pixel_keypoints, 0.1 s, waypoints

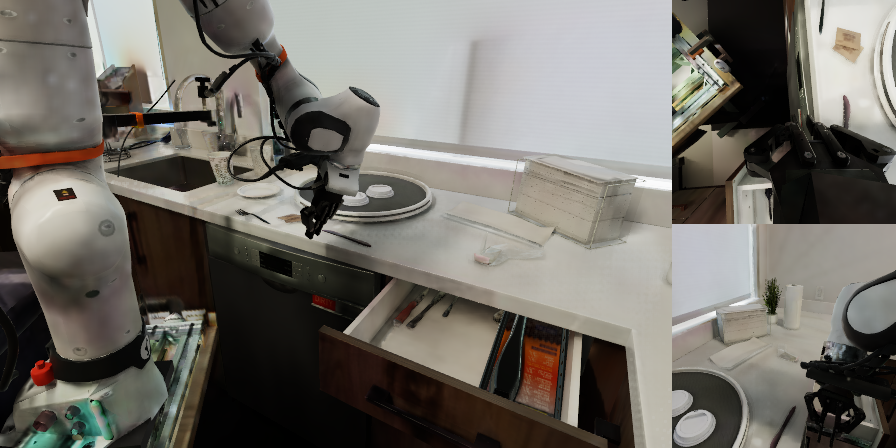R -55 18 922, -32 75 58, 59 -32 74, 23. Camera 432, 0 -92 -39

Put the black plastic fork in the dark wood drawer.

R466438581450497582459491573
